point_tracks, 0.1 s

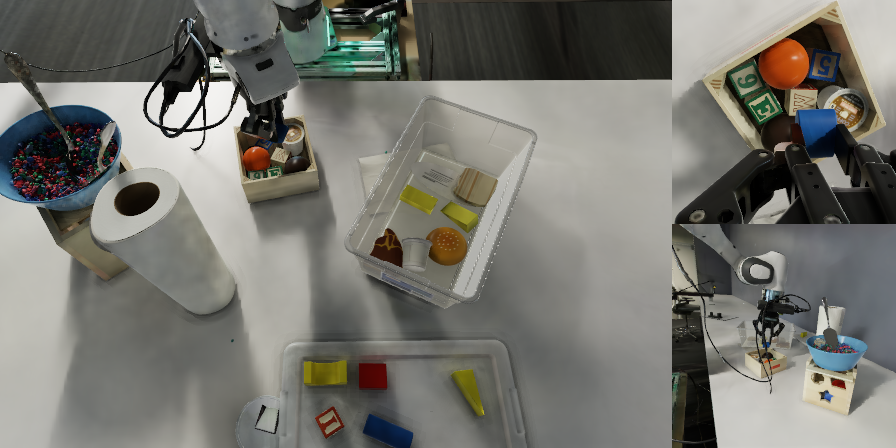R -102 -160 715, 5 37 93, 29 -89 35, 28. Camera 670, -1 -48 -88
0: (259.3, 78.1, 0.604)
1: (269.6, 139.9, 0.706)
2: (279.4, 116.2, 0.723)

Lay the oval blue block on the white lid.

0: (260.0, 78.2, 0.602)
1: (273.0, 133.1, 0.710)
2: (277.1, 123.3, 0.717)
